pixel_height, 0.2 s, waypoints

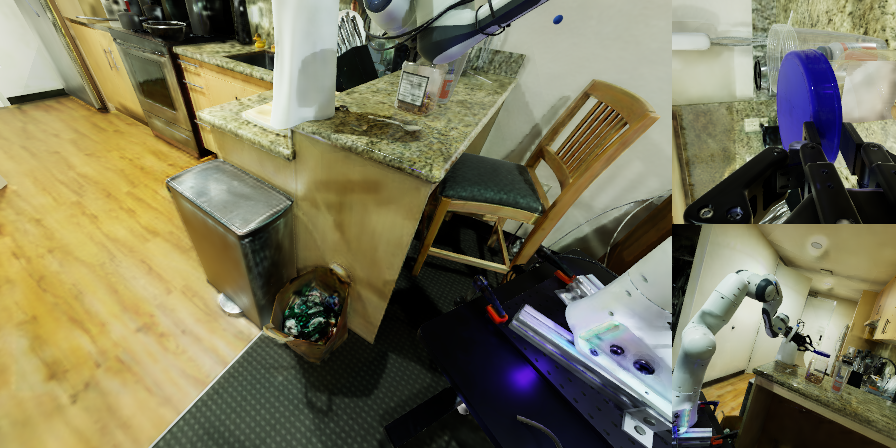R 259 106 882, 52 30 80, -16 96 -25, 22. Camera 310, 5 67 74, 100 -7 0

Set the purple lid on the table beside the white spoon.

R426043203501500500478
